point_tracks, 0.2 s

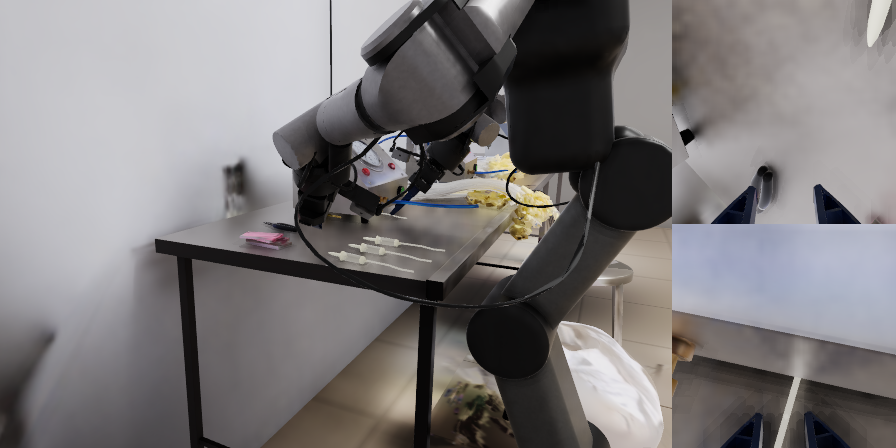R 154 -33 1282, -63 72 27, 25 -14 96, 19. L -32 -11 994, -1 48 88, -31 83 -46, 26. Camera 265, 0 -98 -22
0: (428.1, 176.2, 1.249)
1: (395.1, 212.2, 1.263)
2: (397.1, 210.3, 1.300)
10: (318.8, 185.3, 0.888)
11: (316.3, 227.9, 0.983)
12: (323.7, 208.9, 1.004)

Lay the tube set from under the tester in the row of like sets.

0: (427.2, 177.5, 1.250)
1: (394.2, 213.4, 1.264)
2: (396.2, 211.5, 1.301)
10: (318.8, 185.3, 0.888)
11: (316.3, 228.0, 0.983)
12: (323.7, 208.9, 1.004)
